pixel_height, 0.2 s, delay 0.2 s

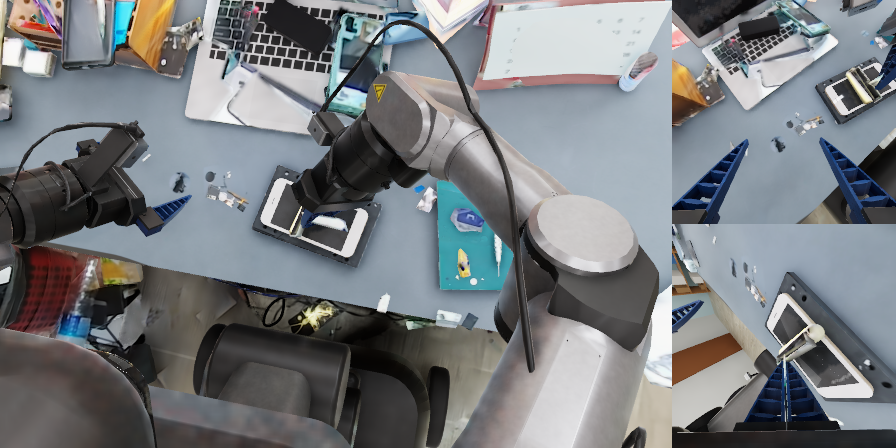R -145 806 99, -60 72 -36, 72 68 16, 2. L -358 765 169, 43 81 39, 67 0 -74, 100. Camera 863, -13 98 12, 99 13 0

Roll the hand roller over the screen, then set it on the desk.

R320227052500500497498 L161175098500500500501
